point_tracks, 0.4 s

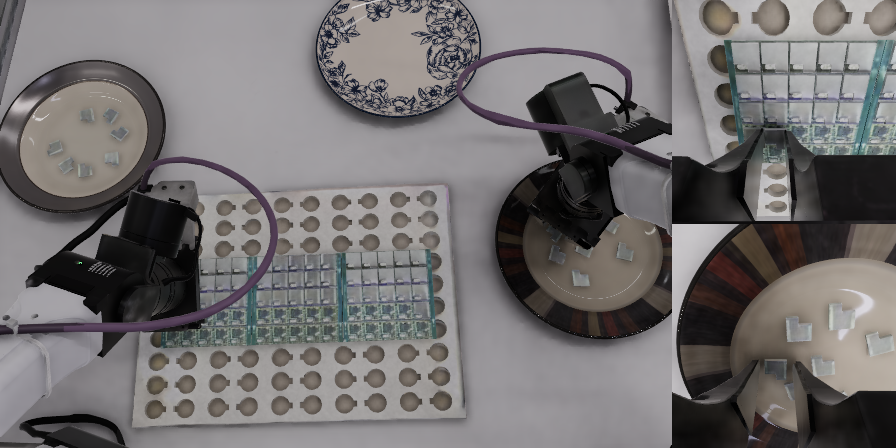R 270 -1 870, 26 7 96, 77 58 -25, 29. L -177 100 855, 6 1 100, 100 -4 -6, 16. Camera 854, -8 -36 -93
0: (566.3, 214.6, 0.755)
1: (544.7, 211.3, 0.877)
2: (579.5, 234.9, 0.864)
10: (153.1, 321.6, 0.736)
11: (200.6, 308.7, 0.854)
12: (170.1, 309.8, 0.856)

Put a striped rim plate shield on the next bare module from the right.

0: (566.6, 215.1, 0.754)
1: (546.8, 212.4, 0.875)
2: (577.9, 233.6, 0.864)
10: (154.0, 322.1, 0.736)
11: (207.7, 308.9, 0.854)
12: (164.7, 310.5, 0.857)
